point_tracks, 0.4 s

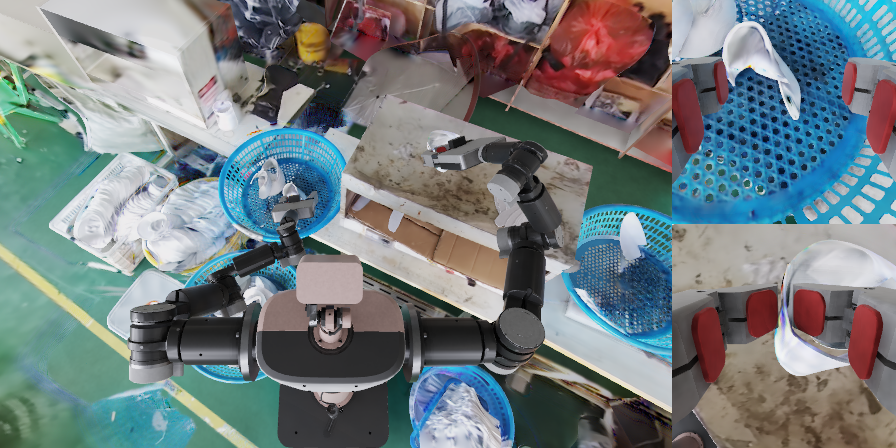R 304 -222 1186, -26 -17 95, 92 -35 19, 7. L -147 -107 1540, 1 -29 96, 99 -11 -4, 106. Camera 1028, 0 -47 -88
0: (453.6, 153.6, 1.072)
1: (428.5, 155.1, 1.183)
2: (436.0, 152.3, 1.188)
10: (297.0, 204.9, 1.425)
11: (315.4, 196.1, 1.537)
12: (285.0, 199.5, 1.542)

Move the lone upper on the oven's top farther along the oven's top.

0: (462.2, 153.0, 1.080)
1: (437.6, 153.7, 1.192)
2: (444.9, 151.5, 1.196)
10: (297.0, 204.9, 1.425)
11: (315.3, 196.1, 1.537)
12: (285.0, 199.5, 1.542)
